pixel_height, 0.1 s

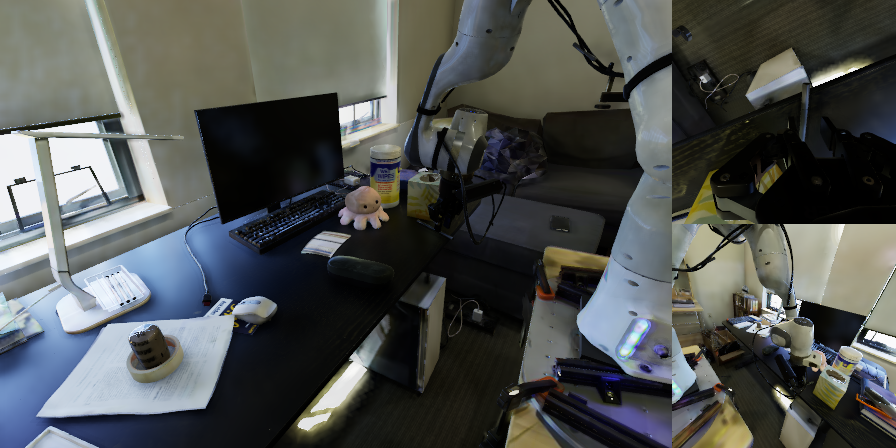R 296 468 920, -8 98 16, -87 1 -49, 33. Camera 499, -2 44 90, 100 5 0

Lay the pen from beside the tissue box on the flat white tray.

R440229017500499501499
